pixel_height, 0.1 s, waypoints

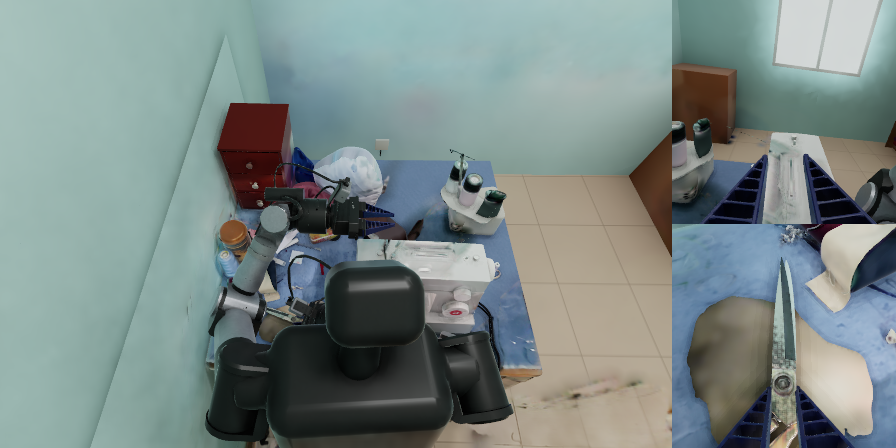R -137 1162 410, -70 67 24, 33 0 95, 20. L 127 785 533, 100 -5 -5, -6 -16 -99, 31. Camera 1179, -1 83 55, 100 1 0

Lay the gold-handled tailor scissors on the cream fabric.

R296321014500500501480 L391219394501499500501
